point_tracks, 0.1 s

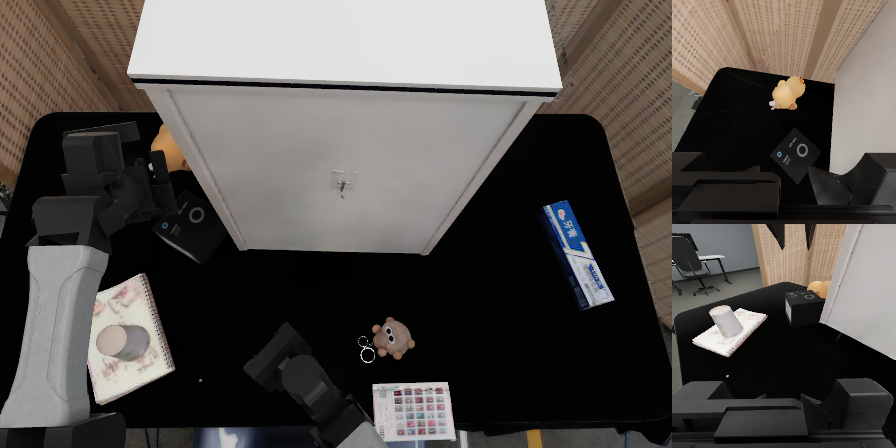R -127 234 819, -68 -38 62, 66 -69 30, 51. L -322 -32 747, -15 -29 95, 98 -18 10, 74. Camera 906, 3 -36 -93
0: (309.6, 388.0, 0.744)
1: (255.0, 363.2, 0.808)
2: (281.8, 334.1, 0.829)
10: (126.7, 225.7, 0.633)
11: (175.9, 200.7, 0.752)
12: (120.0, 210.1, 0.742)

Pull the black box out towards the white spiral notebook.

0: (311.4, 386.8, 0.730)
1: (254.0, 361.8, 0.791)
2: (281.4, 331.0, 0.812)
10: (138.1, 219.2, 0.662)
11: (183.0, 197.7, 0.782)
12: (129.3, 208.4, 0.771)
